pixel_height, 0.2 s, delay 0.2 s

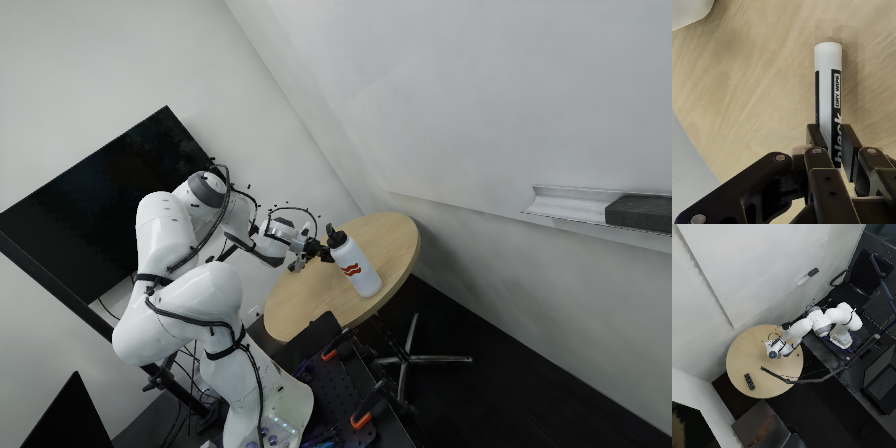R -334 591 1109, 58 81 -7, -63 51 59, 16. Camera 647, -23 36 91, 85 53 0

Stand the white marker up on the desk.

R341259081534523478484
